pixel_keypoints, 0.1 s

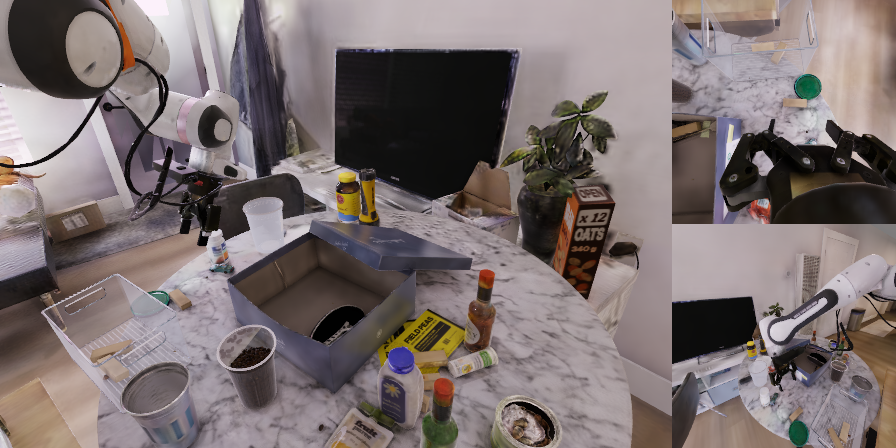R -345 39 881, -26 95 14, -72 -29 63, 87. Camera 578, -7 -88 -47

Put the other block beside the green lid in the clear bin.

R369475526366556524349535519
